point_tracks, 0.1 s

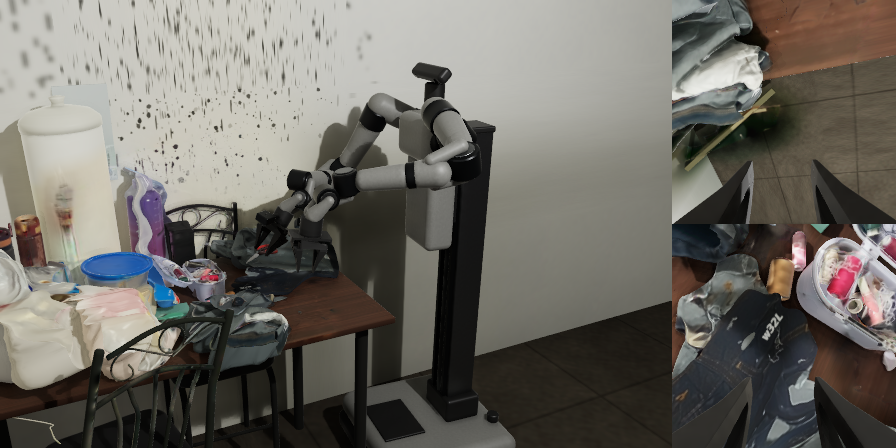R -218 75 1911, -52 85 2, -79 -49 37, 39. L -76 111 1621, -13 95 29, 96 5 26, 36. Camera 867, 0 -94 -34
0: (283.5, 214.7, 1.908)
1: (270.0, 254.2, 1.900)
2: (255.2, 244.1, 1.922)
10: (311.6, 222.7, 1.586)
11: (316.7, 268.3, 1.629)
12: (294.9, 267.5, 1.614)

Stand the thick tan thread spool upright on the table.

0: (275.6, 232.8, 1.882)
1: (258.6, 271.7, 1.866)
2: (245.2, 260.8, 1.895)
10: (330.0, 222.0, 1.570)
11: (339.8, 266.5, 1.616)
12: (317.7, 268.1, 1.602)
